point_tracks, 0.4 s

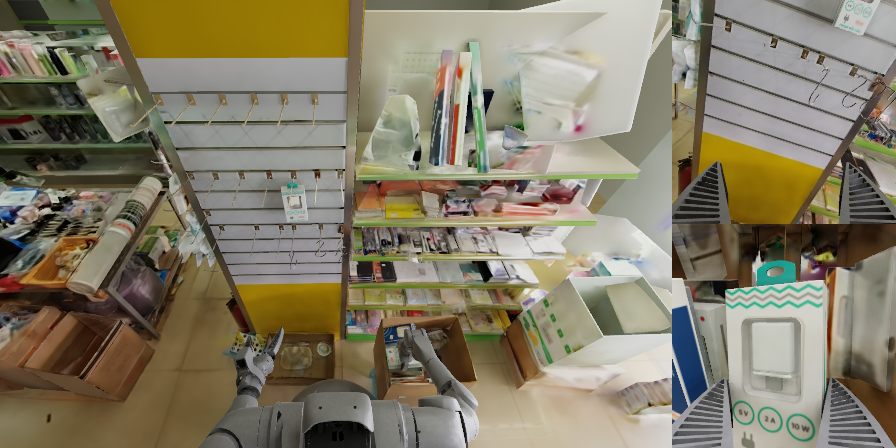R 326 677 1472, -2 62 79, 5 79 -62, 100. L -262 413 1089, 0 -38 92, 95 -29 -12, 119. Camera 2311, 0 -70 -72
0: (405.4, 351.6, 1.378)
1: (398.4, 345.7, 1.509)
2: (402.8, 371.2, 1.435)
10: (257.8, 361.0, 0.978)
11: (283.0, 330.2, 1.081)
12: (248.7, 339.2, 1.097)

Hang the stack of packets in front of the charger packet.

0: (412.5, 348.6, 1.286)
1: (402.5, 336.2, 1.418)
2: (407.7, 362.2, 1.372)
10: (257.8, 361.0, 0.978)
11: (282.9, 330.2, 1.081)
12: (248.7, 339.2, 1.097)
